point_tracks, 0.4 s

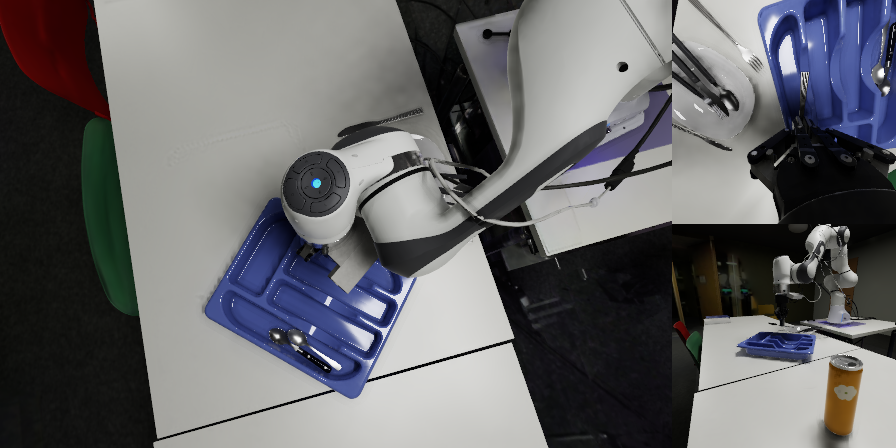R -16 25 721, 1 20 98, -66 74 -14, 7. Camera 817, 1 -22 -97
0: (325.0, 225.3, 0.604)
1: (332.2, 232.2, 0.723)
2: (322.8, 242.6, 0.719)

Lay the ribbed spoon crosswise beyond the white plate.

0: (328.2, 161.7, 0.654)
1: (339.2, 179.7, 0.771)
2: (330.2, 183.6, 0.772)
